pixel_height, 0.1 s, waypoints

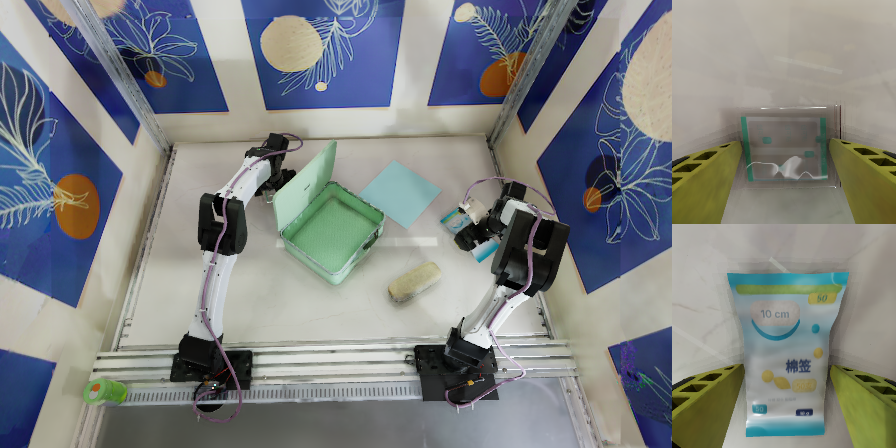R 389 961 523, -16 94 31, 80 -6 59, 84. L -217 964 702, -7 95 32, 97 0 23, 87. Camera 971, -2 86 50, 100 2 0

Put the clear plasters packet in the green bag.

R469235007498500503459 L278191000497500499499
